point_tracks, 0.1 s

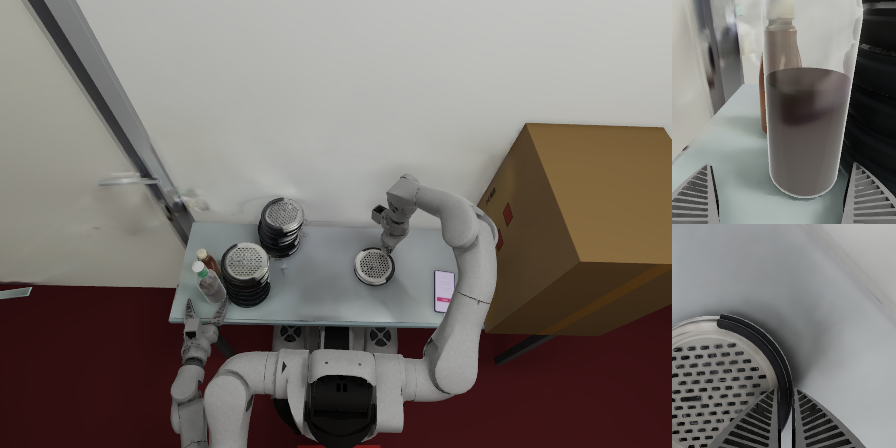R 193 104 1417, -2 53 85, 73 -58 37, 11. L -443 266 1321, -8 -61 78, 100 -4 6, 119. Camera 1295, 3 -53 -85
0: (392.6, 235.8, 1.315)
1: (385.0, 254.5, 1.411)
2: (390.7, 249.4, 1.423)
10: (201.7, 329.4, 1.227)
11: (228.9, 299.5, 1.325)
12: (188.1, 301.8, 1.316)

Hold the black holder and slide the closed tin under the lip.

0: (392.6, 235.8, 1.315)
1: (385.2, 254.3, 1.411)
2: (390.6, 249.5, 1.422)
10: (204.3, 329.3, 1.228)
11: (231.7, 299.6, 1.326)
12: (190.8, 301.6, 1.318)
